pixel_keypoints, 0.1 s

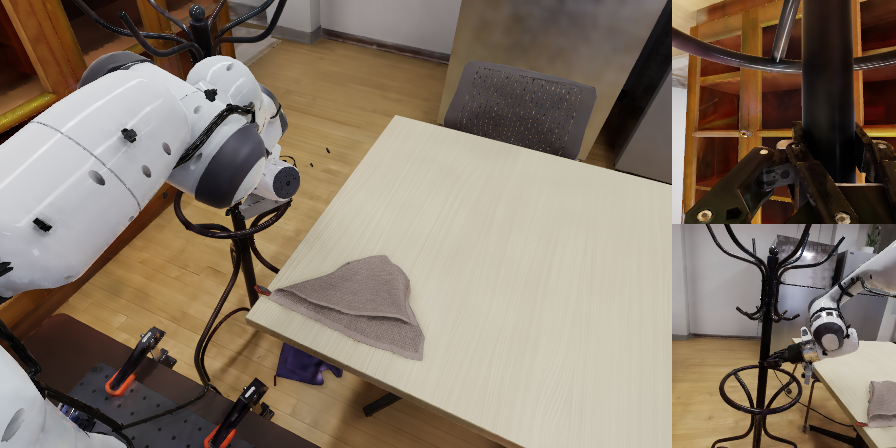R -289 -154 1168, -55 -20 81, -79 43 -43, 37. Camera 799, 0 -71 -71

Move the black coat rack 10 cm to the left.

R410414494395404487389407500
